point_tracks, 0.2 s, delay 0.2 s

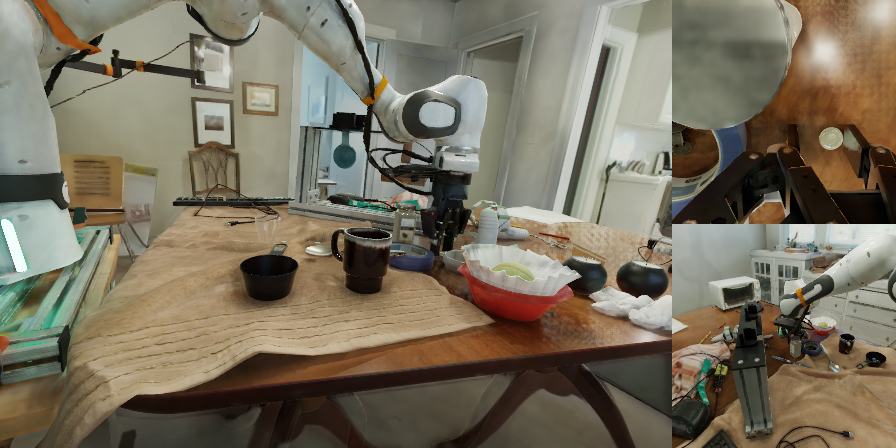R 230 55 721, -8 97 22, 84 -5 55, 35. Camera 210, 8 -97 -22
0: (450.1, 194.6, 0.695)
1: (432.7, 250.2, 0.706)
2: (449.4, 247.9, 0.737)

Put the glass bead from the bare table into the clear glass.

0: (452.1, 196.1, 0.696)
1: (434.7, 251.7, 0.707)
2: (452.0, 249.3, 0.737)
